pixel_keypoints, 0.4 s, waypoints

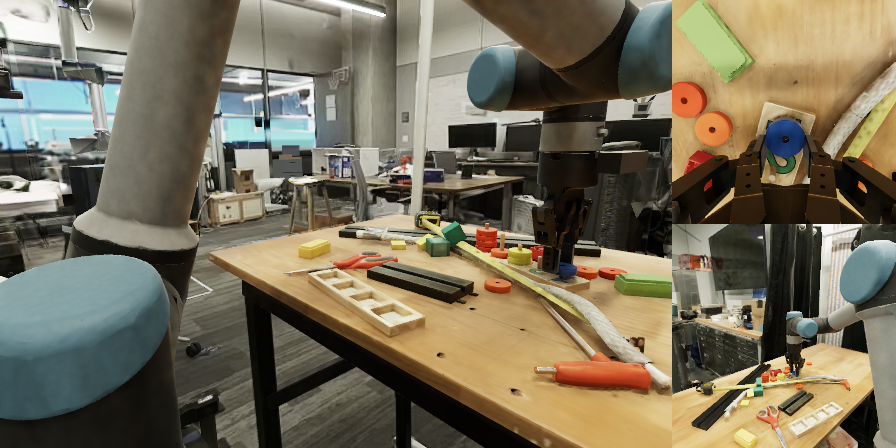R 330 50 571, 2 98 21, -81 14 -57, 33. Camera 218, -2 -98 -21

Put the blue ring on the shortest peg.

R729434502724553486717557518
